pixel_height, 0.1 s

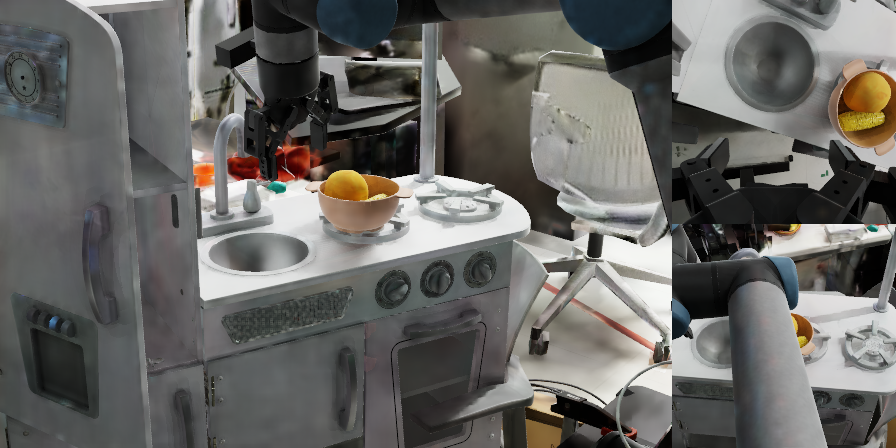R -54 403 1276, 3 96 26, 66 -22 72, 85. Camera 835, 0 36 93, 100 0 0

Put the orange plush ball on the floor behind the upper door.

R327147418480505501500
